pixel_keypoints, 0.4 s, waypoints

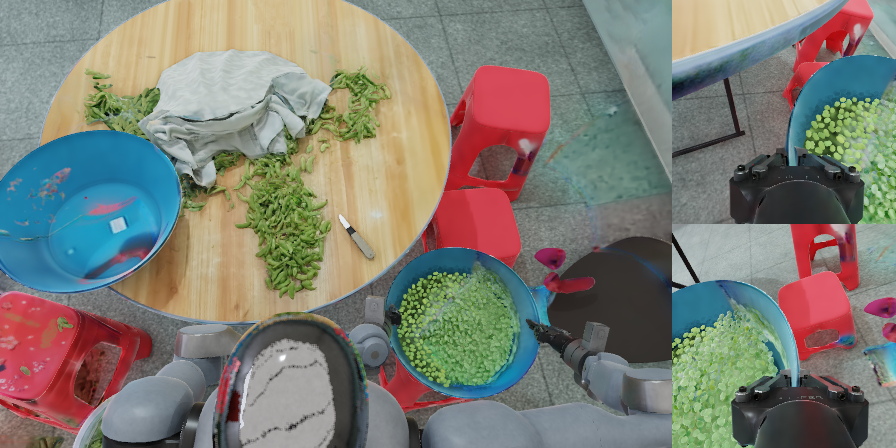R 529 266 1395, -23 -22 95, 95 16 27, 9. L 147 223 1401, 26 -15 96, 97 7 -25, 11. Camera 1206, 2 -44 -90

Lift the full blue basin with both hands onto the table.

R720673500690644501696645499 L547642498558621499551620497
